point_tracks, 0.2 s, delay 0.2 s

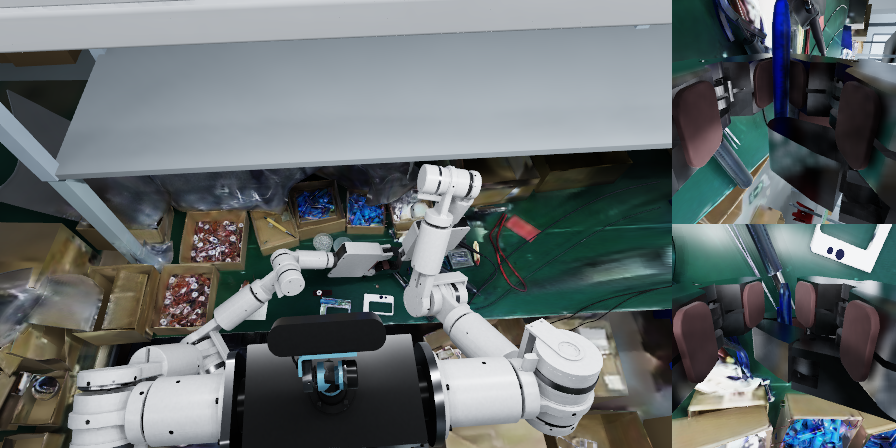R 239 151 1278, -16 54 83, -97 6 -23, 35. L 249 122 1309, 90 5 44, 40 -52 -76, 17. Camera 1277, -2 -52 -86
0: (423.0, 252.9, 1.179)
1: (418.0, 270.1, 1.284)
2: (402.1, 271.5, 1.271)
10: (380.6, 260.5, 1.257)
11: (414.5, 258.5, 1.295)
12: (408.5, 263.5, 1.323)

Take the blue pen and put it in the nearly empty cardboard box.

0: (425.5, 251.1, 1.161)
1: (423.4, 268.4, 1.269)
2: (401.1, 270.3, 1.252)
